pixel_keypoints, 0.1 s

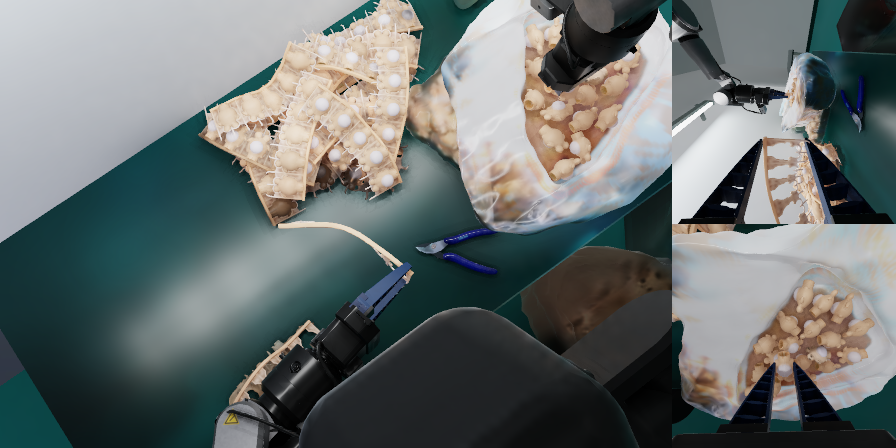R 329 -197 1096, 0 23 97, 81 -57 13, 24. L 85 69 1012, 69 -70 19, 6 31 95, 56. Camera 1182, 0 -24 -97

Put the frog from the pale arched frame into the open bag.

R754244514721306514732294511 L502678500564583481565573520
